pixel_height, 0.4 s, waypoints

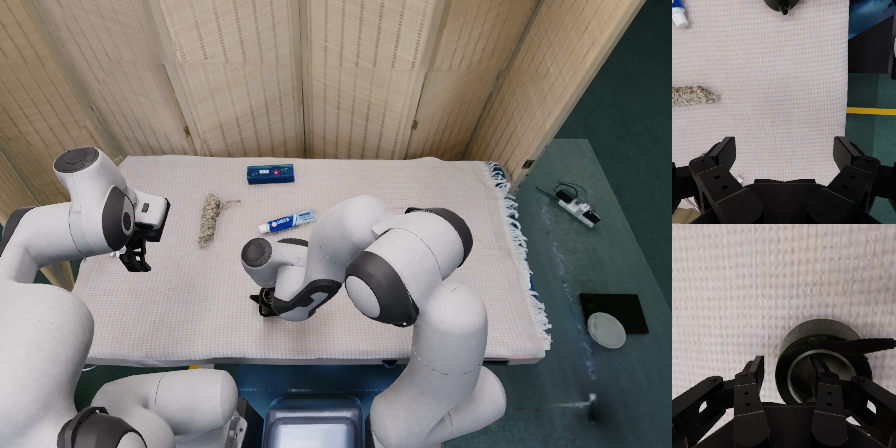R -151 1094 494, 2 98 21, 0 21 -98, 40. L -413 831 458, 0 100 3, -3 3 -100, 85. Camera 1156, 2 84 54, 100 -2 0

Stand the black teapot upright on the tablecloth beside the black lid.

R274284052499500502500 L151251325500500500500
